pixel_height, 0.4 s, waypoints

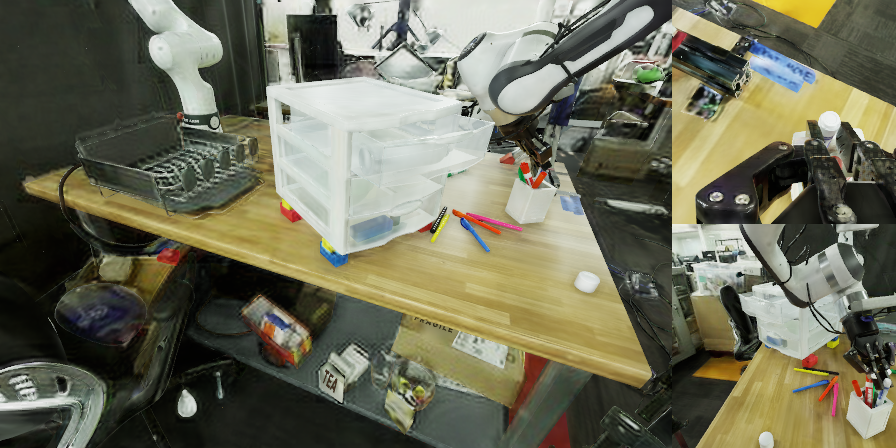R 508 298 750, 71 71 5, 6 1 -100, 14. Camera 443, 1 54 84, 100 -1 0

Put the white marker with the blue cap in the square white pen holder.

R542162145500500500524
